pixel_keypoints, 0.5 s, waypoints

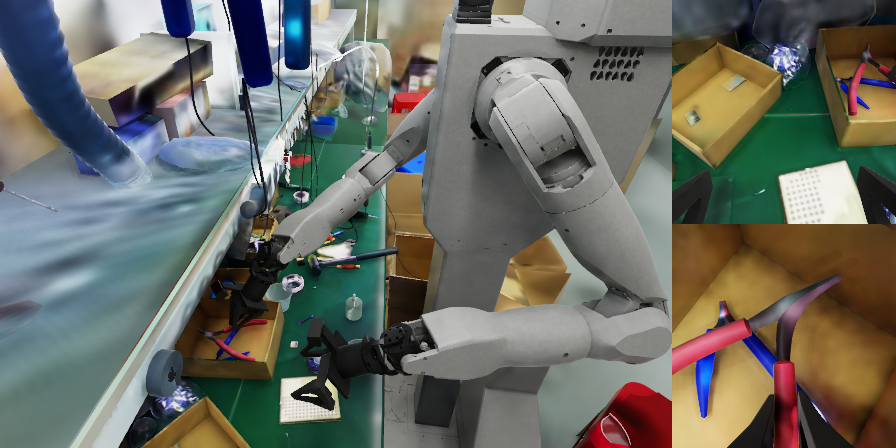R -259 255 1024, -51 84 18, -50 -46 73, 14. L -65 285 764, -86 35 38, 14 -56 82, 89. Camera 840, 0 -83 -56

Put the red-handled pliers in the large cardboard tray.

R422598505404663501398646510 L521702502472687501460761501
